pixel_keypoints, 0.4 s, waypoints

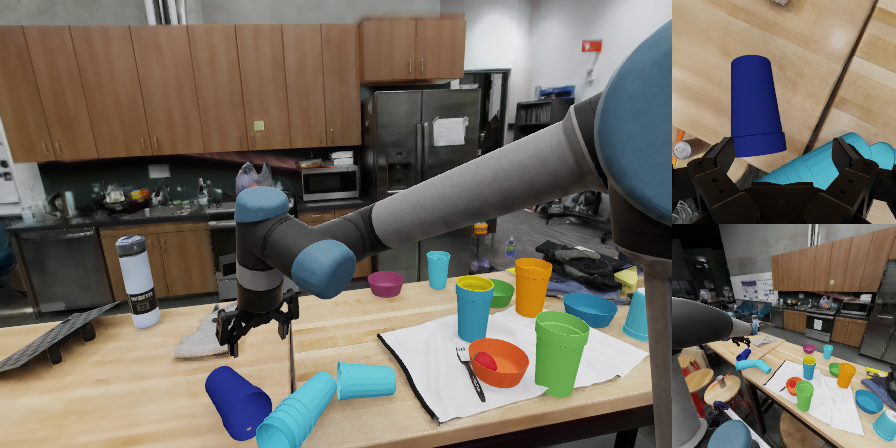R -142 220 636, -12 87 48, 83 -17 52, 85. Camera 540, -6 -96 -27

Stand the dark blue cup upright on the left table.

R397652516369740511421701522
